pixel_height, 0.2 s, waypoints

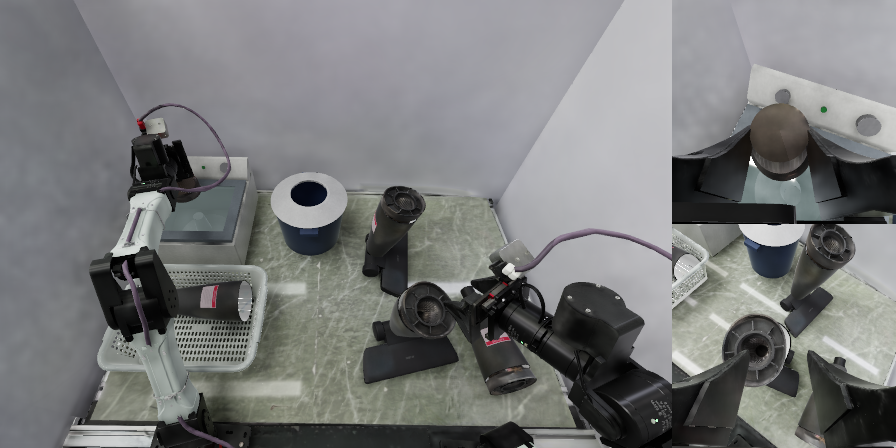R 230 511 260, -50 35 79, 82 -11 56, 63. L -440 619 693, -32 31 89, 94 -1 34, 56. Camera 867, 2 78 63, 100 -2 0

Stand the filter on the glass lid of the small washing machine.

R459297337493500497501 L170173232493496499531
